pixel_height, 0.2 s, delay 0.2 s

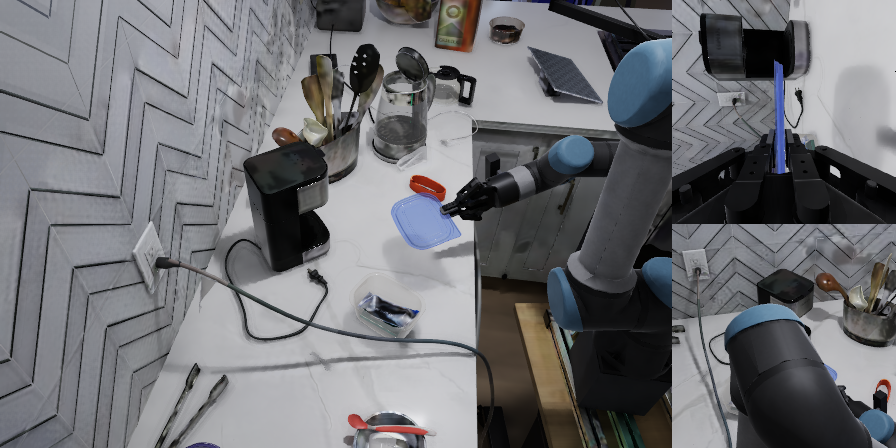R 251 840 871, -93 21 -29, 20 98 7, 9. Camera 976, -1 71 70, 100 1 0

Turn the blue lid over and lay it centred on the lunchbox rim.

R443205151579479526492
